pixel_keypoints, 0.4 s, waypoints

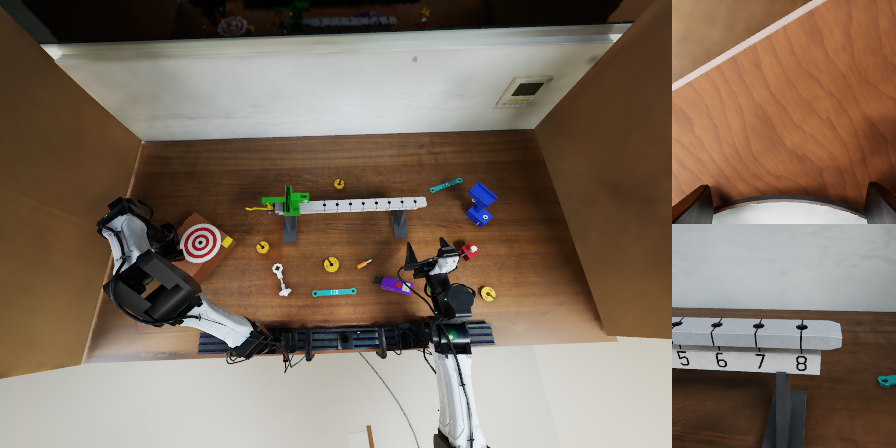R 251 56 755, -13 -90 42, 99 -11 7, 93. L -492 82 843, -1 38 93, -46 -82 33, 61. Camera 909, -1 -35 -94

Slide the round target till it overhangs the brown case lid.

R601593500 L330513495350517495356546500
